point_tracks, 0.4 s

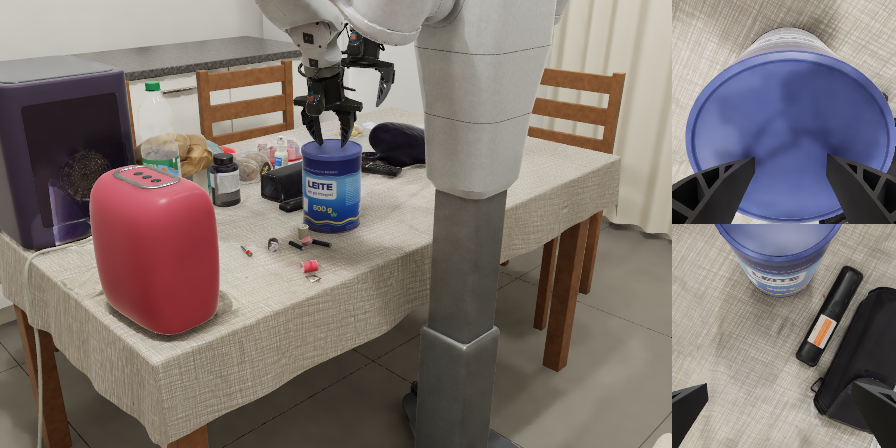R 57 -291 1562, -9 98 15, -93 -14 34, 89. L -10 -180 1430, 10 79 60, -93 -14 34, 56. Camera 577, 0 -92 -39
0: (364.9, 49.0, 1.543)
1: (382.0, 102.7, 1.543)
2: (338.5, 99.3, 1.580)
10: (325.5, 90.3, 1.357)
11: (315.4, 139.3, 1.443)
12: (348.1, 142.7, 1.417)

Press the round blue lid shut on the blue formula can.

0: (364.8, 48.9, 1.544)
1: (381.9, 102.6, 1.544)
2: (338.4, 99.1, 1.582)
10: (324.5, 83.6, 1.347)
11: (313.4, 133.6, 1.432)
12: (347.6, 137.2, 1.405)
